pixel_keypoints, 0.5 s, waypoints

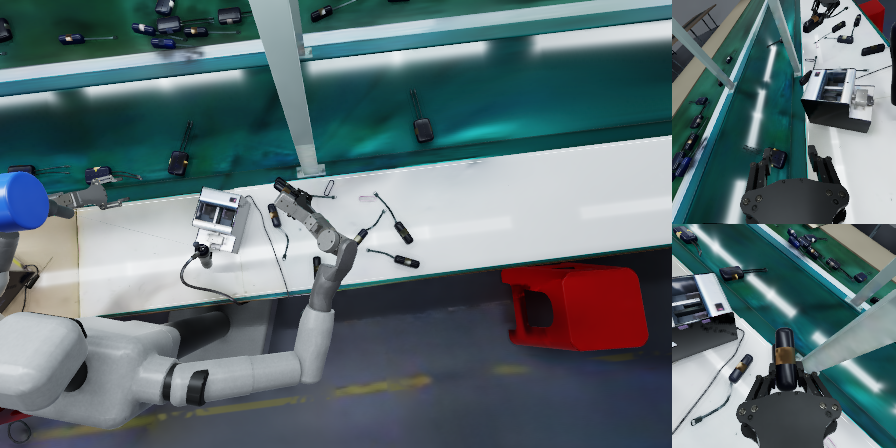R -134 -83 1204, -51 -54 67, 61 -78 -15, 28. L -623 -100 1170, 81 -29 52, 23 96 17, 51. Camera 1412, 0 -15 -99

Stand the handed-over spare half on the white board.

R408460495386448492387438494 L276449506323460504321429500
